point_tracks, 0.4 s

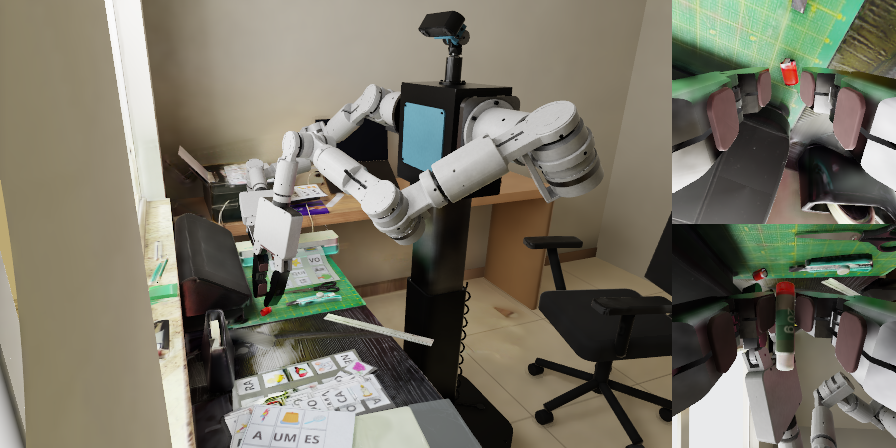R -189 93 1465, 26 70 -67, 96 -12 24, 24. L -200 212 1342, -20 93 32, 62 37 -69, 44. Camera 711, 0 -94 -34
0: (268.4, 227.0, 1.545)
1: (267.6, 255.2, 1.460)
2: (281.7, 253.3, 1.470)
10: (271.8, 260.5, 1.304)
11: (271.1, 304.3, 1.320)
12: (259.4, 293.4, 1.365)

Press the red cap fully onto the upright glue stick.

10: (272.9, 268.5, 1.316)
11: (272.3, 311.9, 1.331)
12: (260.7, 300.9, 1.376)
